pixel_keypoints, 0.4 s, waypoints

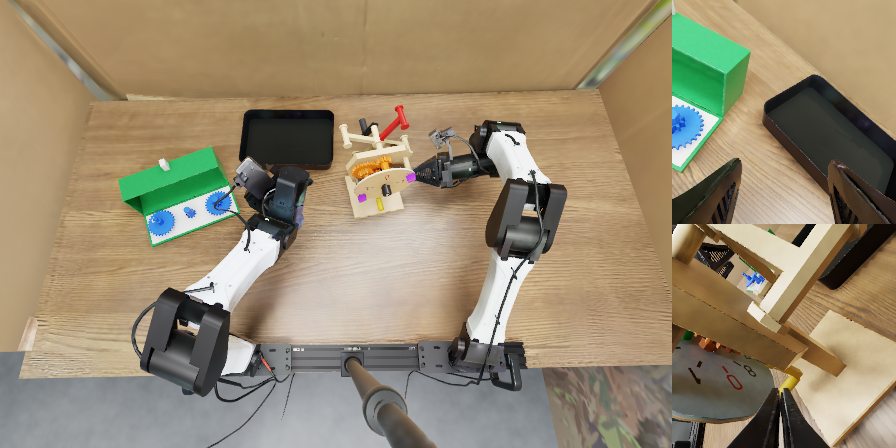R 189 -120 850, -94 12 32, 25 -40 88, 0. L -176 -111 814, -46 -57 68, 70 -70 -10, 53. Camera 893, -1 -33 -94

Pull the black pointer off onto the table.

R628421522578436532579435532 L466499504462433494434462491
